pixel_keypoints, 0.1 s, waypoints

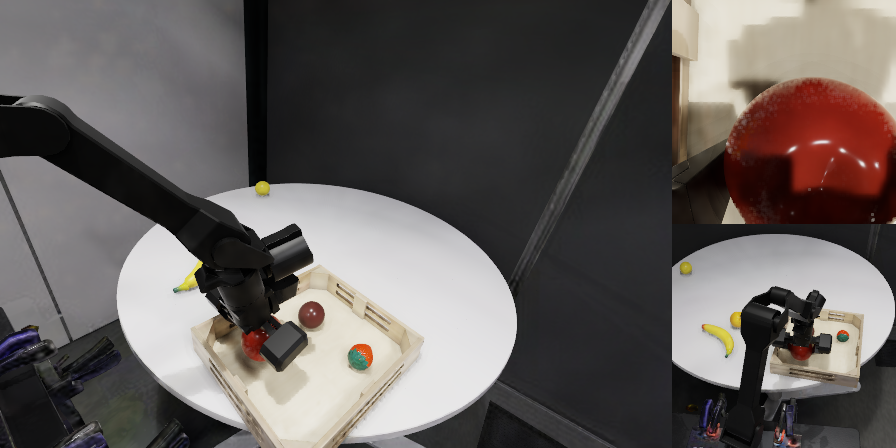R -127 199 526, 3 73 68, 76 42 -50, 66. Camera 475, 11 -88 -47

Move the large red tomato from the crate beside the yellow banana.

R410607493414648488441687499
